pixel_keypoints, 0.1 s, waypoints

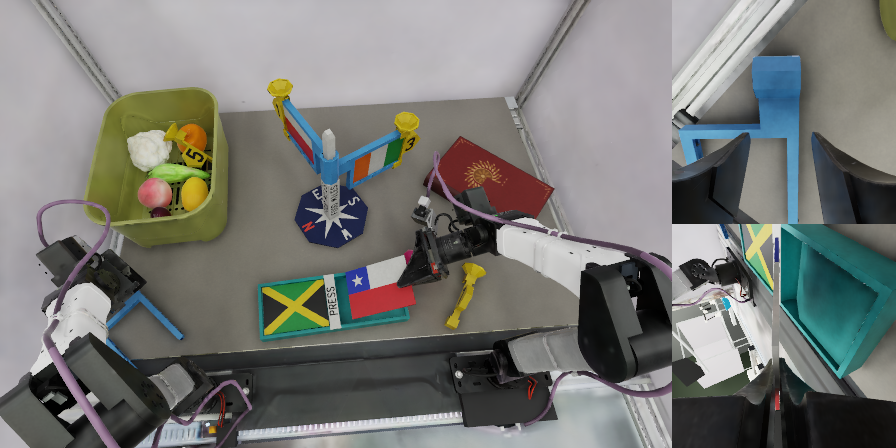R 138 116 731, -87 33 36, 46 34 82, 4. L -464 153 776, -40 8 91, 64 -68 35, 55. Camera 816, -1 -45 -89

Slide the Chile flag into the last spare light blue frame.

R624559500564583504568586497 L281612519304582517273622514
